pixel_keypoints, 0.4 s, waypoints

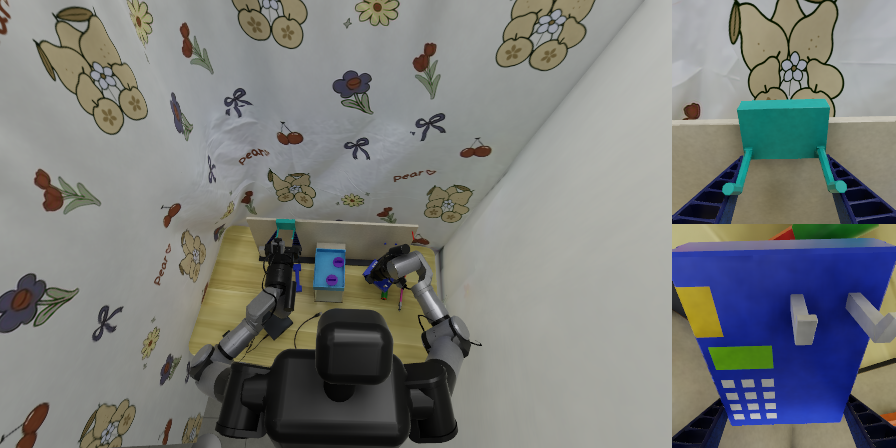R 153 192 1442, -26 23 94, -63 70 -35, 84. L -188 32 1281, 4 -83 55, 100 5 0, 66. Camera 1413, 2 -52 -85

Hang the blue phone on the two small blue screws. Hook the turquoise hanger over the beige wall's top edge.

R550567502540558495535577508 L446555500457512500444512500
